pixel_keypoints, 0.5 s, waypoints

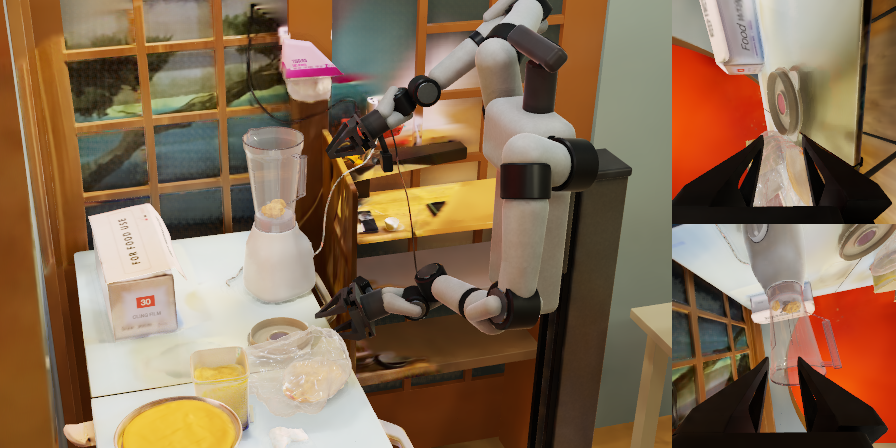R -8 -160 2332, -84 54 6, 13 30 -94, 34. L -22 207 2165, -91 37 17, 41 82 40, 48. Camera 1203, 0 -90 -44

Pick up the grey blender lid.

R541349500495388501498398499 L525625507483685509463628504
